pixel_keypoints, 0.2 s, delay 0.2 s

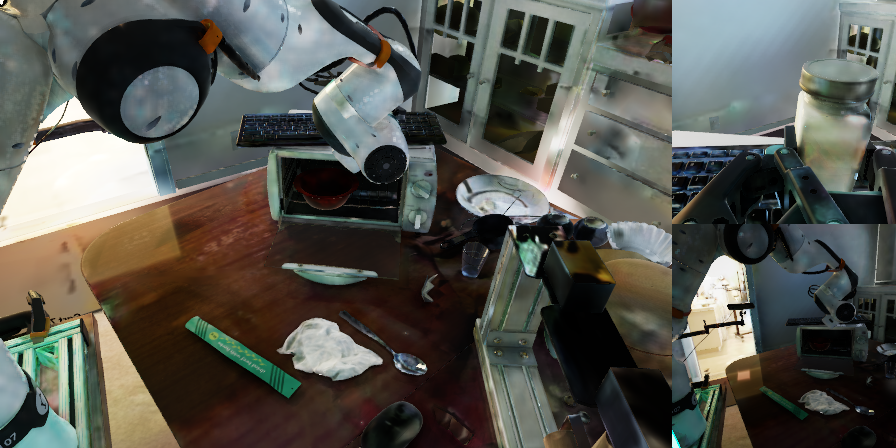R 70 -260 1019, -3 -50 87, 100 1 4, 43. Camera 678, 0 -80 -60

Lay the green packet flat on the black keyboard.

R535351503510324502554324501
